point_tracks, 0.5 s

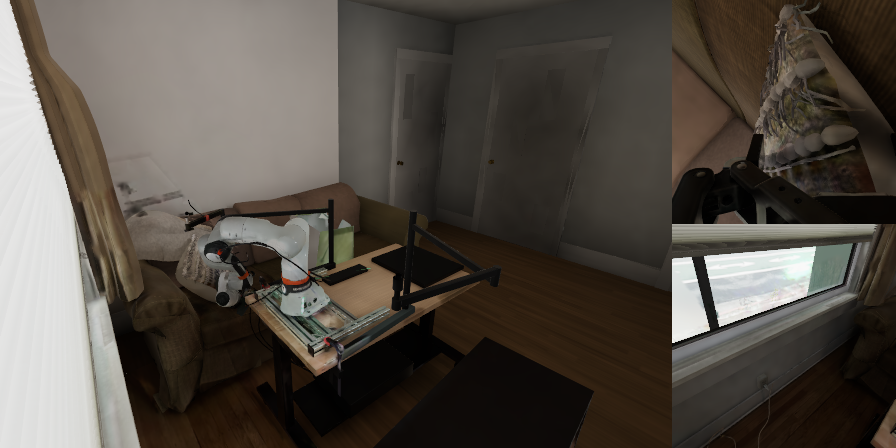R -572 435 1975, -1 18 98, -55 82 -16, 88. Camera 1161, 0 -94 -35
0: (235.5, 296.9, 1.857)
1: (246.5, 288.5, 1.984)
2: (235.9, 303.9, 1.967)

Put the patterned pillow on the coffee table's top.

0: (235.6, 297.2, 1.861)
1: (246.5, 288.7, 1.988)
2: (235.9, 304.1, 1.971)
